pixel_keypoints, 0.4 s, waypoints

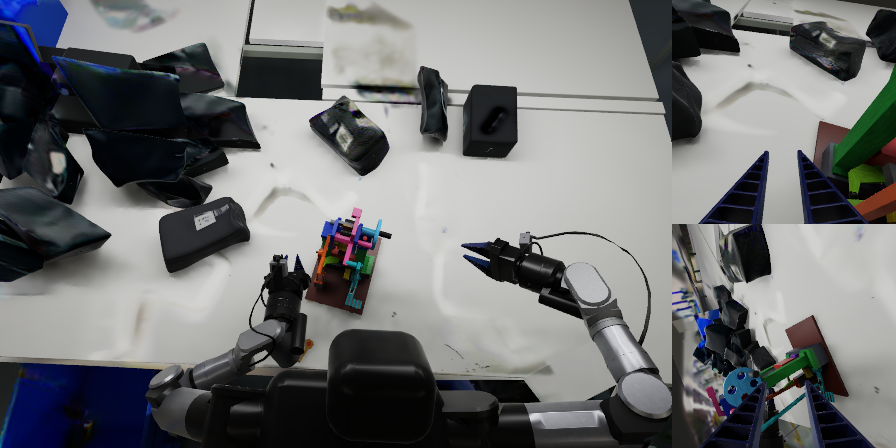R 345 71 1106, -63 -29 72, 30 77 57, 37. L -127 96 1200, 4 -70 71, 99 -5 -10, 29. Camera 1298, 2 -38 -93

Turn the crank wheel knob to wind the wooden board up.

R647558531605519511602550510 L443566460466530476446534484
